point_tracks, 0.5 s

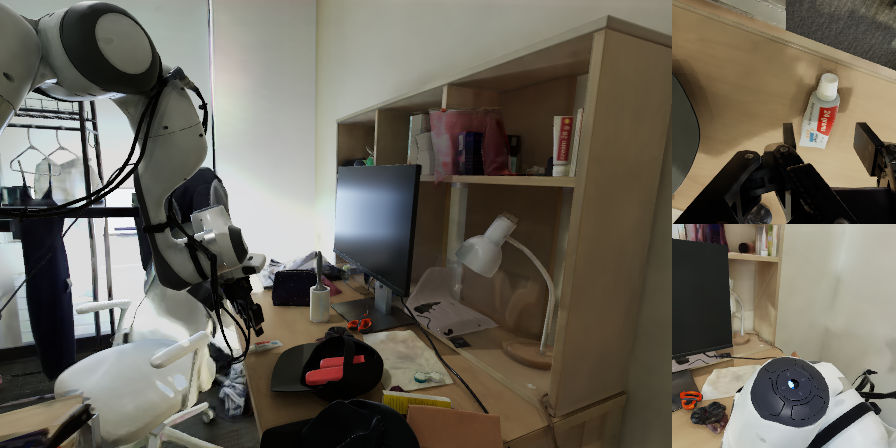R -219 279 872, 23 91 34, -67 -10 73, 48. Camera 483, 2 -99 -15
0: (239.1, 290.6, 0.831)
1: (260.4, 332.9, 0.847)
2: (247.9, 324.3, 0.897)

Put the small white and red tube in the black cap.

0: (244.8, 292.1, 0.846)
1: (266.2, 332.6, 0.867)
2: (253.1, 323.9, 0.915)
